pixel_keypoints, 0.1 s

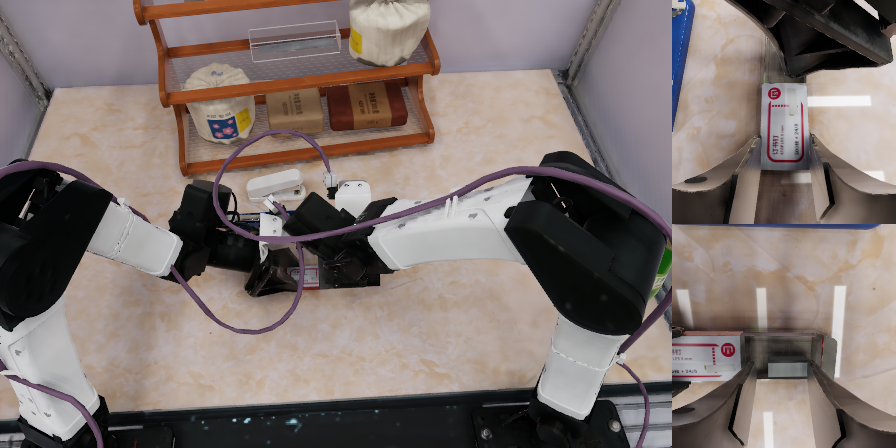R 19 78 811, -1 -1 100, 100 -4 1, 40. L -64 82 816, 91 19 36, 5 82 -57, 38. Camera 745, 0 -56 -83

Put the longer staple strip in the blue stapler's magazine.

R515585499493573499533571499 L389557500462596502461554498
